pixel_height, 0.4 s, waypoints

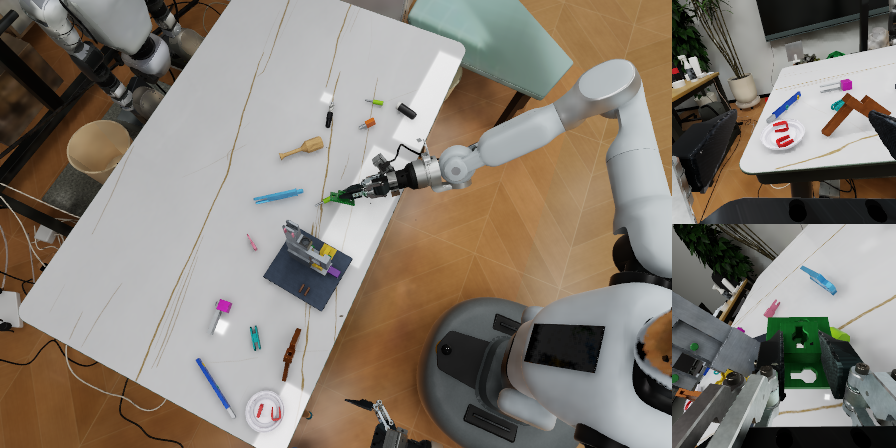R 20 1037 423, -96 20 -20, 1 73 68, 29. L 2 962 -120, -94 3 33, 33 24 91, 102. Camera 1100, 0 95 31, 100 0 0

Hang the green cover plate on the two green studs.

R338222098439521509471
